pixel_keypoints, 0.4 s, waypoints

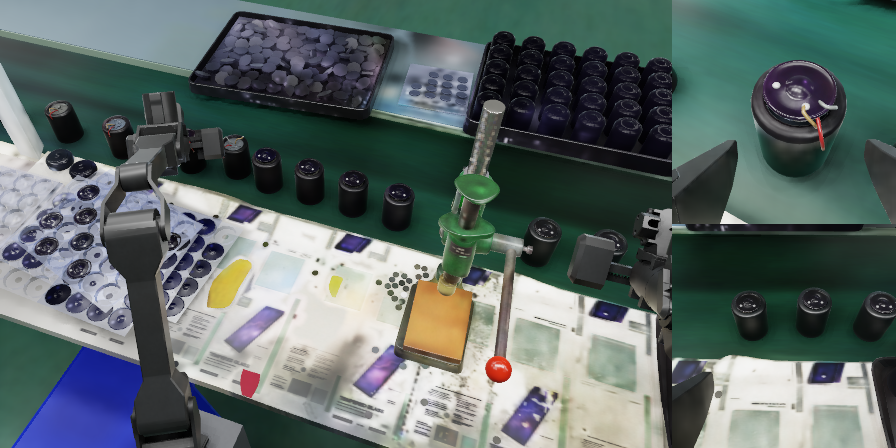R 403 54 745, 24 -15 96, 95 23 -20, 86. L -328 -167 1186, -11 -18 98, 99 -10 9, 60. Camera 891, 0 -64 -77

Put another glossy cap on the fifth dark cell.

R828594500757545500840575500 L327457411362441421317447420
